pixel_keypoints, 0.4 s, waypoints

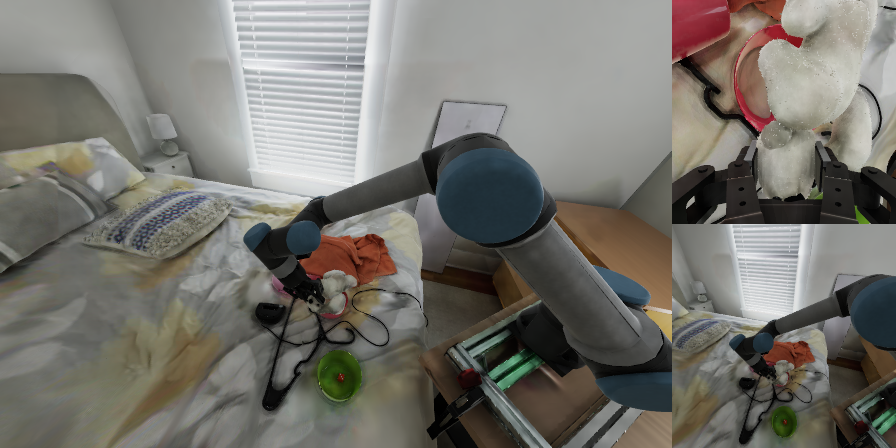R -69 240 724, 47 74 48, 85 -22 -48, 39. Camera 696, 3 -82 -57

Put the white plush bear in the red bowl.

R459584515476619501482618527
